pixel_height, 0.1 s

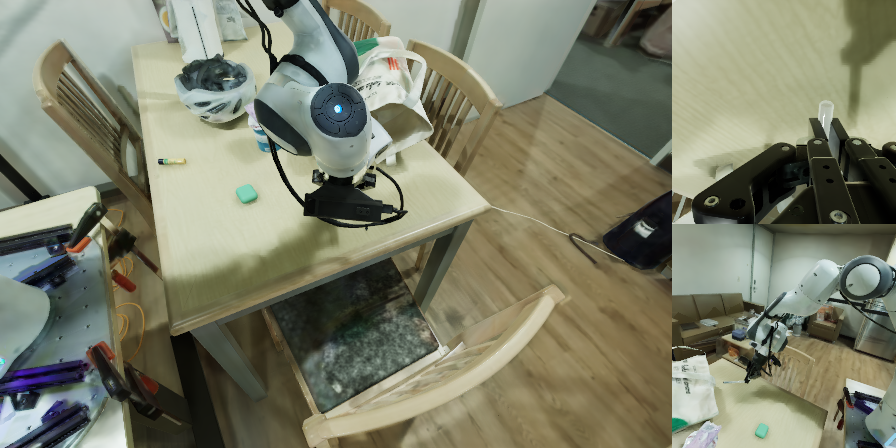R 21 522 522, 4 88 48, -99 -1 10, 9. Camera 590, 0 78 63, 100 0 0

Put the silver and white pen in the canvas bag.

R366182071504495500491
